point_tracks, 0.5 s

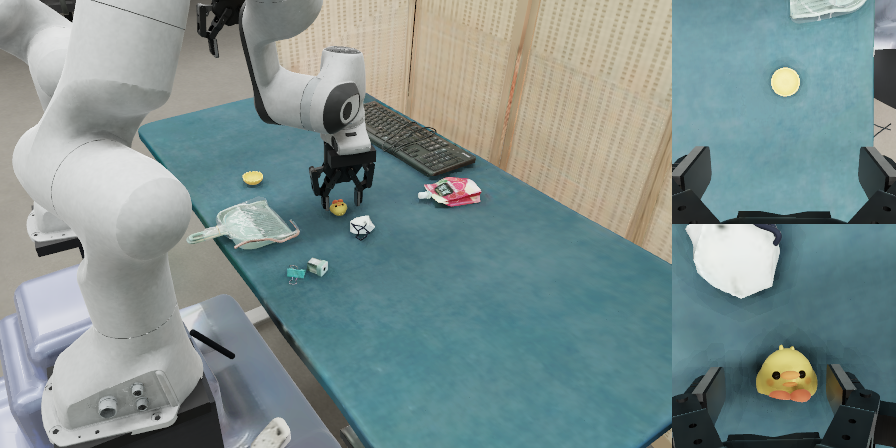R 13 -48 1199, 0 82 57, -96 16 -23, 60. L -204 -360 1149, 2 83 56, -89 27 -37, 85. Camera 677, 0 -82 -57
0: (342.2, 152.0, 1.131)
1: (359.4, 198.8, 1.209)
2: (324.1, 204.4, 1.190)
10: (230.1, -11.4, 1.081)
11: (212.7, 54.3, 1.129)
12: (261.0, 46.5, 1.168)

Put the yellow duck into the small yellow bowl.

0: (341.7, 142.1, 1.115)
1: (364.8, 189.3, 1.196)
2: (317.6, 196.6, 1.172)
